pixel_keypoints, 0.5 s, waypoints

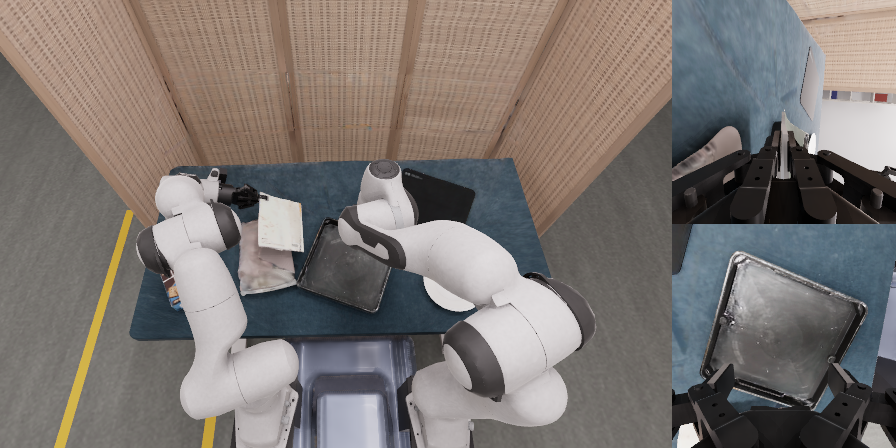R 88 37 1141, -6 49 87, 2 87 -49, 85. L -260 -88 1358, 93 10 36, 36 -51 -78, 6. Camera 1239, -1 -51 -86

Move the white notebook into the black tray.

R537493493529503492531546494 L392457496427461500427465494
